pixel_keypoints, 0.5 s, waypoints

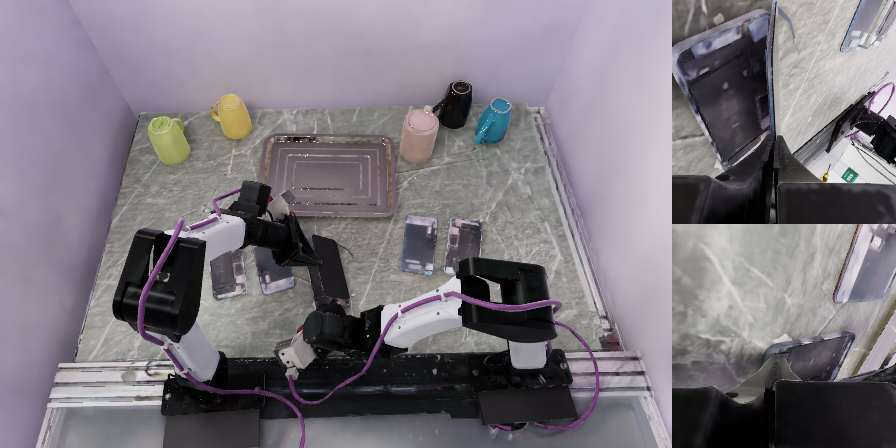R -35 186 988, -54 -3 84, -44 -84 -31, 0. L -44 77 1003, 73 21 65, 65 -51 -56, 2. Camera 965, -2 -51 -86

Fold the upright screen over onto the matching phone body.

R515646501487635501482624501 L431542506480551501476556498
